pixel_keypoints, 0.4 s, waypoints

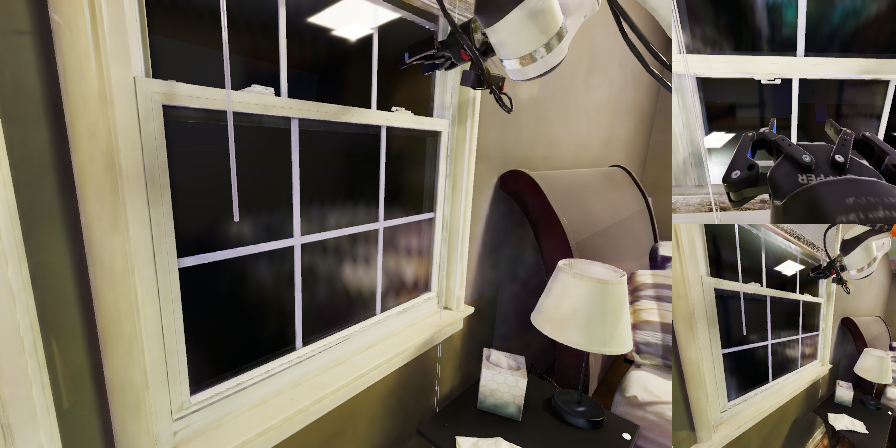R 173 -360 767, -65 1 76, -75 13 -65, 88. Camera 692, 1 -98 -20

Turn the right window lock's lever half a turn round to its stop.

R625234490589274489562262492
